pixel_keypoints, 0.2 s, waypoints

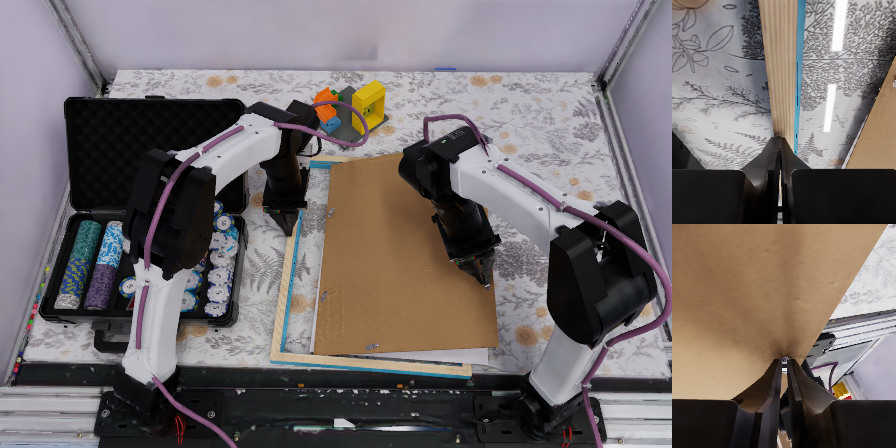R 235 78 885, 39 53 76, 91 -35 -22, 7. L -88 6 1041, 7 53 84, 99 6 -12, 0. Camera 929, -2 -51 -86

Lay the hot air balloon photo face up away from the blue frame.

R609518502623576501634569502 L446453507459508506449507506
